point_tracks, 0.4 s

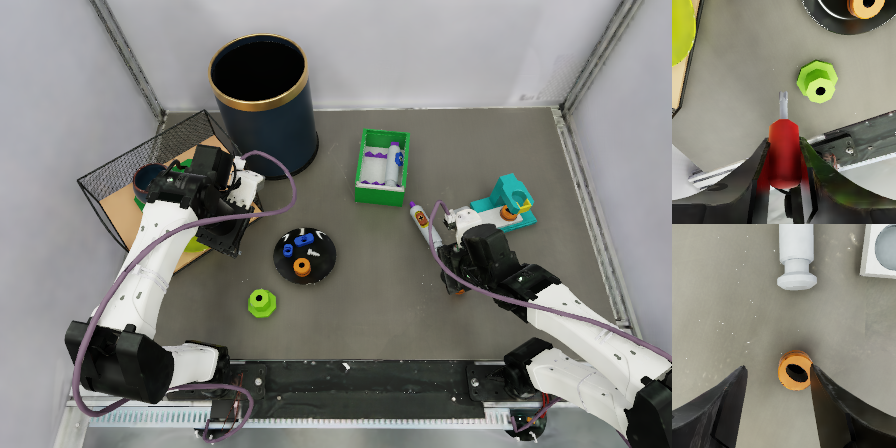R 254 98 951, -23 -17 96, 93 -32 16, 52. L -207 46 870, 14 25 96, 91 36 -22, 22. Camera 965, -3 -48 -87
0: (484.9, 287.1, 0.836)
1: (439.4, 275.5, 0.945)
2: (469.0, 264.1, 0.956)
10: (204.7, 233.5, 0.755)
11: (239.6, 251.5, 0.865)
12: (221.3, 243.6, 0.875)

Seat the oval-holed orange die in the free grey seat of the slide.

0: (492.6, 293.8, 0.849)
1: (446.6, 283.5, 0.958)
2: (475.6, 271.2, 0.970)
10: (204.8, 233.6, 0.755)
11: (234.9, 249.6, 0.868)
12: (226.2, 245.8, 0.872)
